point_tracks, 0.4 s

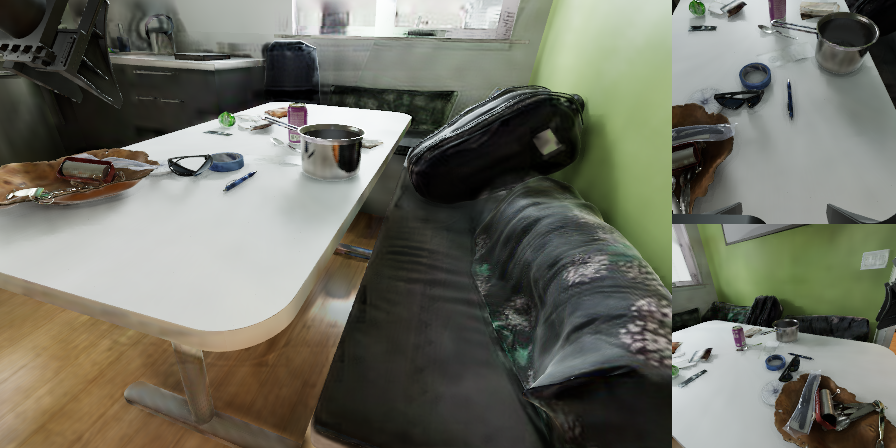R -329 -172 441, 27 18 95, 93 21 -30, 74. Camera 299, 4 -87 -48
0: (-24.0, 30.9, 0.328)
1: (68.8, 93.8, 0.456)
2: (117.6, 100.0, 0.427)

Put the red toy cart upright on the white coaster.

0: (0.7, 65.9, 0.358)
1: (54.0, 111.1, 0.478)
2: (117.7, 109.0, 0.477)
